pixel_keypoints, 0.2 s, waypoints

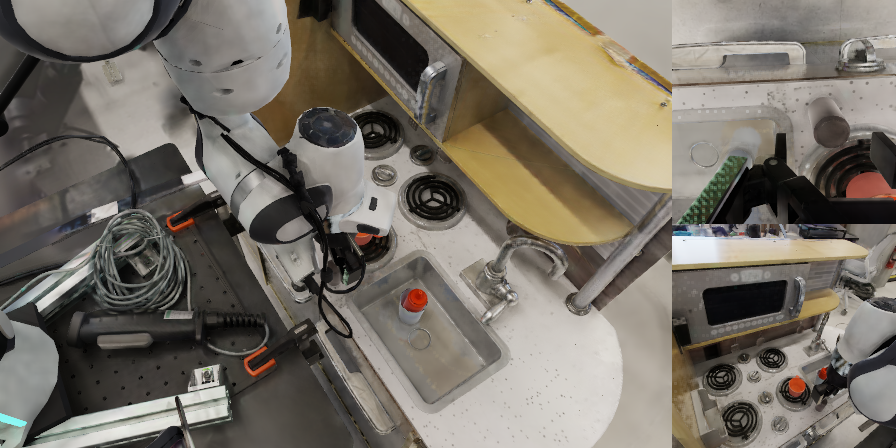R 0 65 915, 1 53 85, -51 -73 46, 64. Camera 883, 0 -53 -85

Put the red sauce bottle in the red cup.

R527500471539590472511528476
